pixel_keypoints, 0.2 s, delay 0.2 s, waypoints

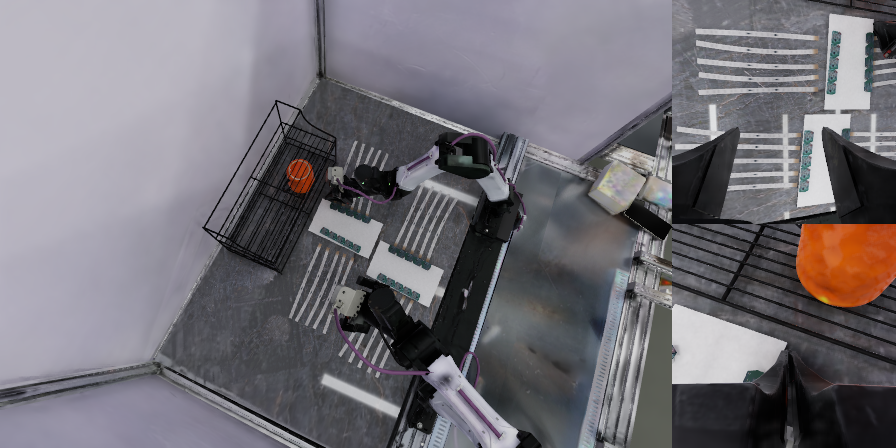R -26 -90 1210, -91 9 39, 4 -95 31, 0. L 54 190 924, -59 -23 77, 39 -92 3, 78. Camera 1142, 1 -31 -95

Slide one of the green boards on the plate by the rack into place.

R524457499491472499490463499 L554642499529582500514640500
